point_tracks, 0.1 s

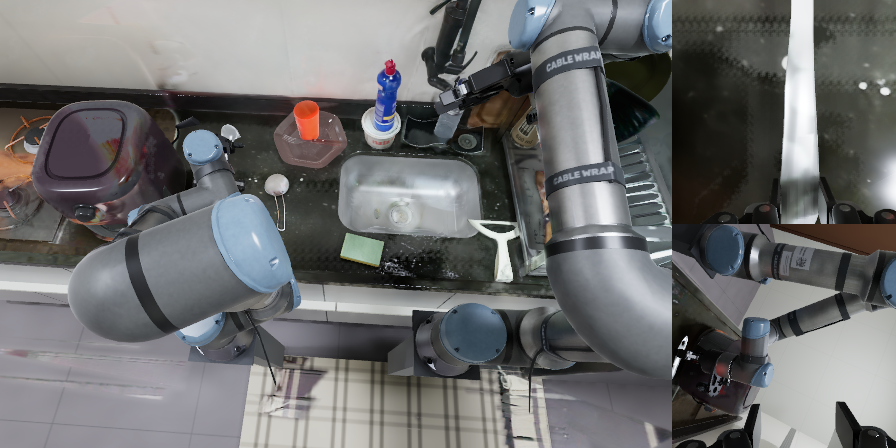R 182 -205 640, -93 35 13, -13 3 -99, 54. L -319 -88 1067, -14 23 96, 99 4 14, 27. Camera 1005, 0 -41 -91
0: (513.0, 75.4, 0.624)
1: (440.1, 109.5, 0.677)
2: (446.7, 97.0, 0.603)
10: (216.7, 178.6, 0.951)
11: (232.0, 193.6, 1.070)
12: (215.0, 192.7, 1.063)

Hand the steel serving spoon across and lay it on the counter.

0: (513.2, 75.3, 0.624)
1: (440.2, 109.4, 0.677)
2: (446.8, 96.9, 0.603)
10: (204.3, 190.5, 0.960)
11: (214.9, 210.6, 1.070)
12: (207.6, 209.7, 1.068)
